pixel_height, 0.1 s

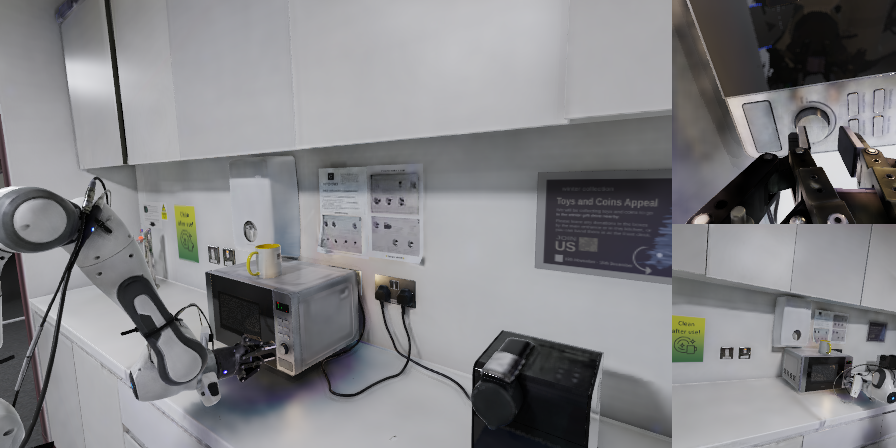R -197 484 1002, 78 10 62, 18 -98 -7, 29. Camera 580, 0 14 99, 100 4 0

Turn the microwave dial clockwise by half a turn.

R274353090505501502523
